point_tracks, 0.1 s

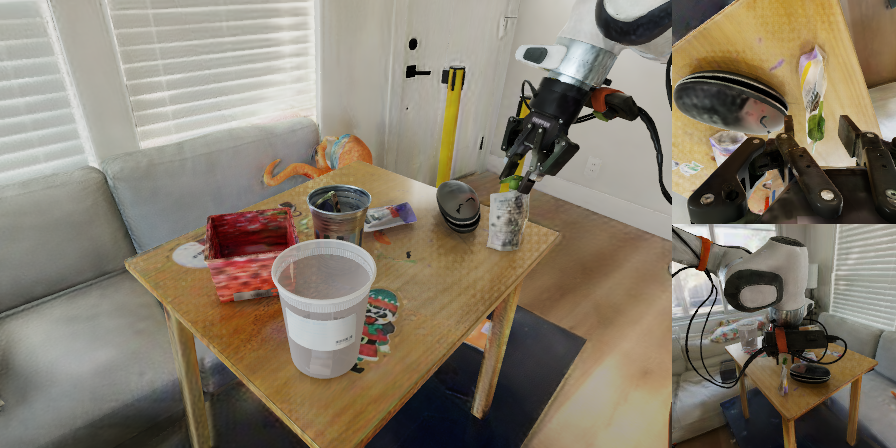R 300 -72 721, -31 86 41, 29 49 -82, 46. Camera 435, 0 -85 -52
0: (552.7, 111.9, 0.673)
1: (503.8, 173.3, 0.748)
2: (528.6, 189.5, 0.694)

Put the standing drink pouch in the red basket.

0: (552.8, 111.9, 0.672)
1: (511.0, 178.0, 0.732)
2: (520.7, 184.4, 0.711)
